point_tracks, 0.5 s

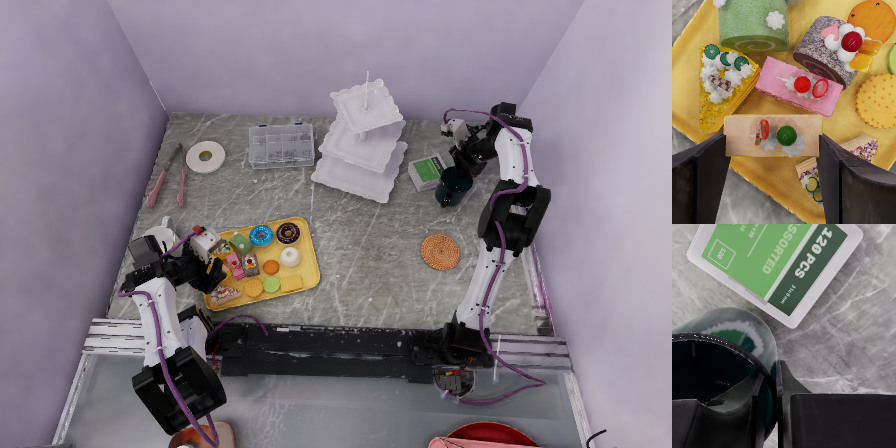R 351 -145 1077, -41 15 90, 61 -69 39, 7. L -309 110 963, 48 -21 85, 76 58 -29, 61. Camera 972, 1 -46 -89
0: (490.9, 161.0, 0.969)
1: (455.9, 176.5, 1.072)
2: (460.5, 170.4, 1.082)
10: (176.0, 283.0, 0.861)
11: (226.2, 276.7, 0.951)
12: (205.1, 257.4, 0.975)

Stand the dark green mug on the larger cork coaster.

0: (493.0, 156.5, 0.957)
1: (458.2, 171.4, 1.061)
2: (461.6, 166.8, 1.069)
10: (173.7, 280.2, 0.849)
11: (223.3, 272.3, 0.941)
12: (204.7, 255.4, 0.960)
